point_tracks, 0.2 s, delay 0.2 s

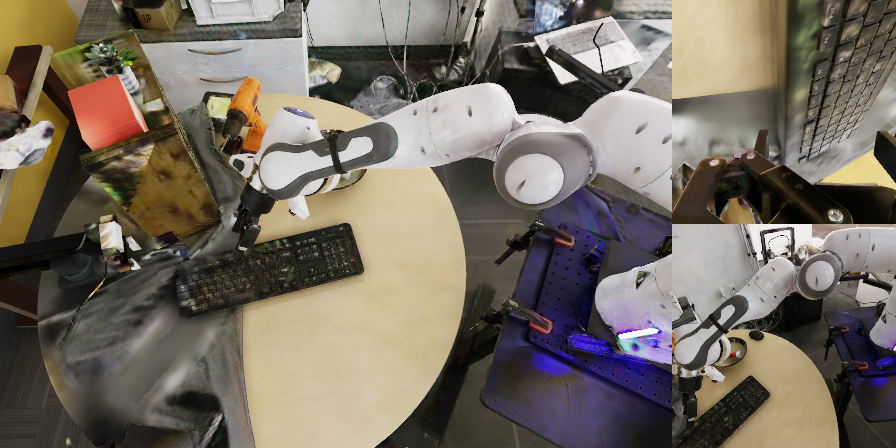R -232 45 924, -47 77 44, 23 59 -78, 85. Camera 915, 0 -46 -89
0: (256.1, 202.7, 0.871)
1: (236.1, 229.8, 0.965)
2: (237.6, 257.8, 0.883)

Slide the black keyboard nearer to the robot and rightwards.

0: (261.8, 215.1, 0.893)
1: (244.4, 241.0, 0.990)
2: (246.8, 269.3, 0.909)
